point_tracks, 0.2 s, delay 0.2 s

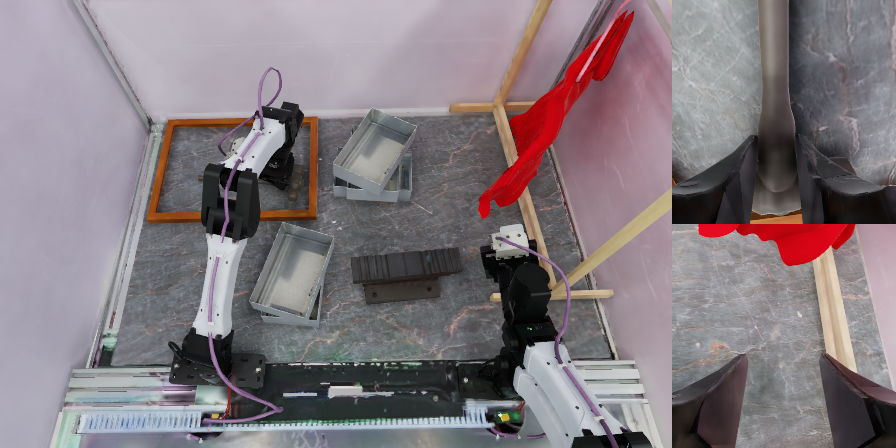R 378 53 975, 12 -73 67, 93 -16 -33, 56. L -148 -113 1174, -32 38 87, 11 -89 44, 29. Camera 998, -2 -48 -88
0: (515.4, 293.2, 0.894)
1: (489.1, 250.2, 0.987)
2: (525.3, 245.4, 0.962)
10: (290.7, 158.6, 1.070)
11: (282.0, 174.0, 1.184)
12: (279.0, 189.5, 1.163)

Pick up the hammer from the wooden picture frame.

0: (524.6, 304.3, 0.844)
1: (481.0, 272.3, 0.948)
2: (513.3, 255.4, 0.933)
10: (284.9, 141.7, 0.991)
11: (277.5, 157.6, 1.106)
12: (275.3, 164.7, 1.100)
